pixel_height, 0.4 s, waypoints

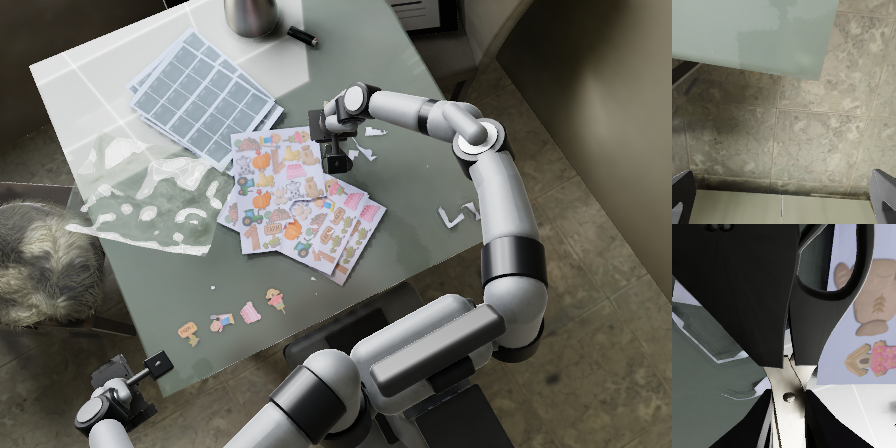R -12 1324 541, -7 99 15, -99 -6 -11, 16. L -403 1283 -31, 0 100 0, 59 0 -81, 87. Camera 1391, 0 97 24, 100 0 0

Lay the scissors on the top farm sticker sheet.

R277161072486536497484 L134392108500499500501
